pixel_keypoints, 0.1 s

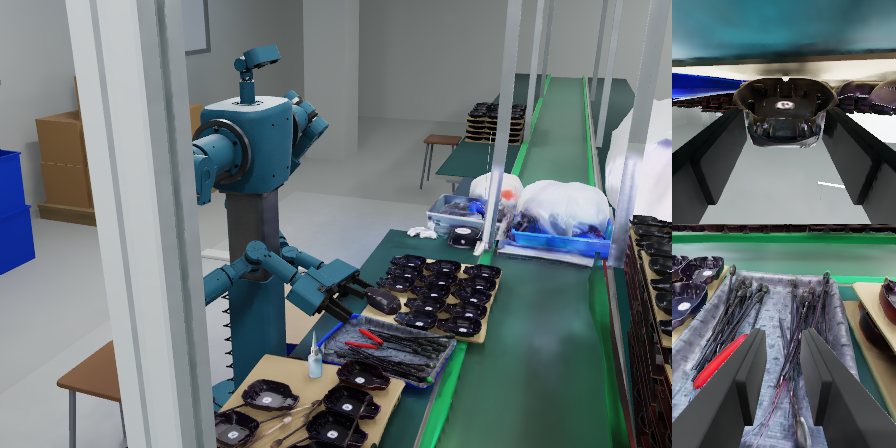R 25 244 1657, 81 57 -9, -33 32 -89, 22. L 92 210 1953, 83 38 -42, 53 -28 80, 50. Camera 913, 0 -94 -34

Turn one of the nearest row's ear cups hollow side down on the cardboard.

R473597500512631500507642500 L498576500537592505522608496
